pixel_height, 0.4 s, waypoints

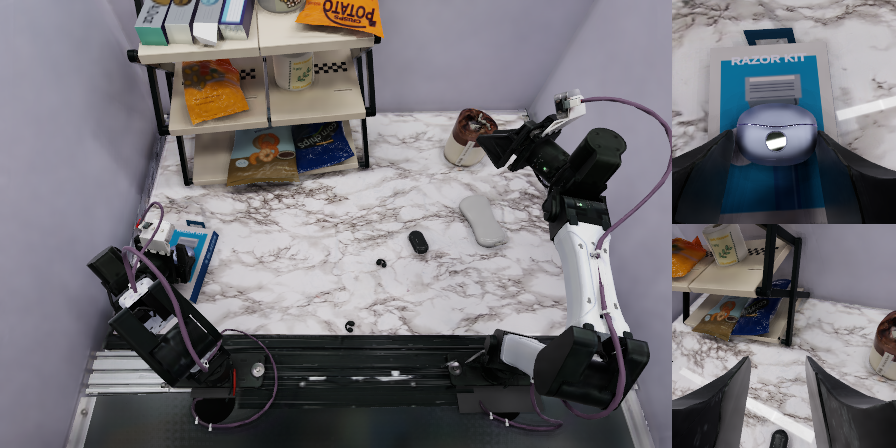R 314 607 559, -53 1 85, 82 27 51, 44. L -372 908 440, 19 45 87, 98 0 -21, 63. Camera 959, 1 86 50, 100 -1 0

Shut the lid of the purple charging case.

R494135352500500500501 L179256051499500499522
